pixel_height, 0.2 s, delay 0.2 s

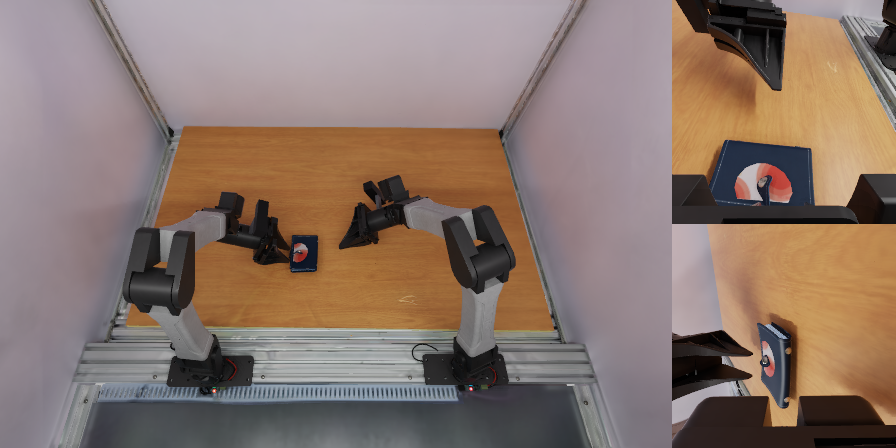R 26 885 446, -86 51 -5, 51 86 1, 0. L -130 905 429, 90 44 -1, 5 -12 -99, 37. Camera 947, 1 86 50, 100 -1 0

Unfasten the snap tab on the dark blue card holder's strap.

R343246061500500500500 L288246060509501539499
